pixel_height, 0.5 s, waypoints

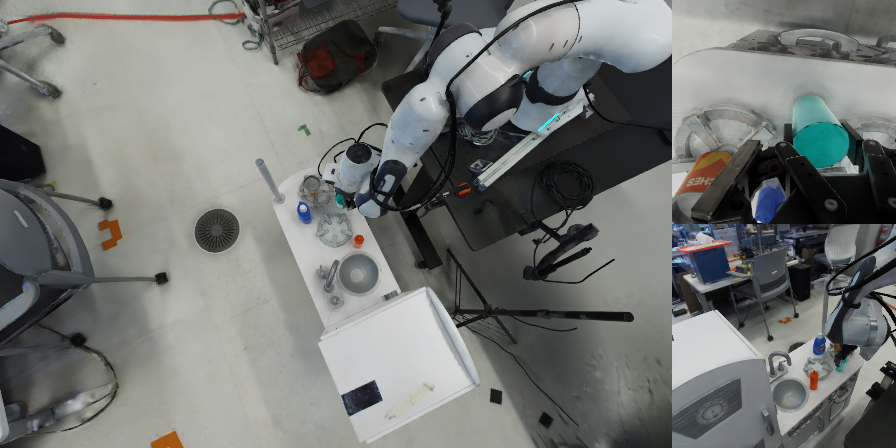R 24 1203 389, -12 99 -8, 52 -1 -86, 48. Camera 1256, 0 97 24, 100 0 0

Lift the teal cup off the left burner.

R342200055500500500520
